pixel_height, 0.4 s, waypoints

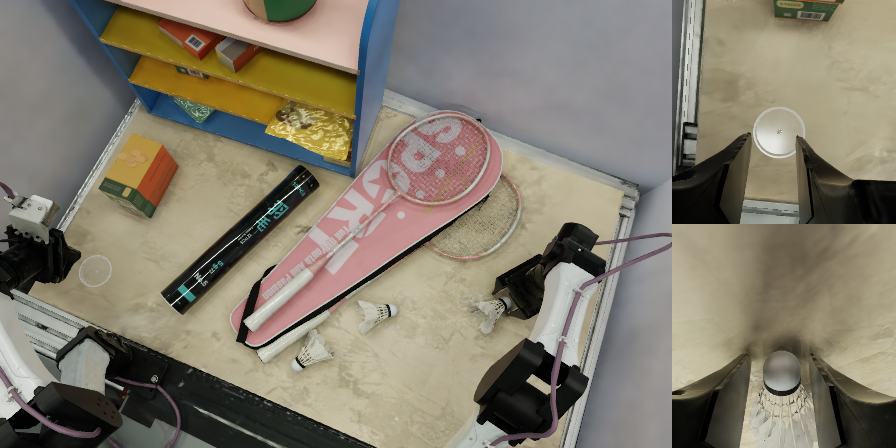R 352 1034 155, -1 100 -3, 48 -2 -87, 42. L -503 912 233, 21 71 67, 96 -1 -29, 32. Camera 1047, 0 95 30, 100 0 0

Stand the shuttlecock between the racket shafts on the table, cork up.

R505301016502500501458 L066250135499500500501
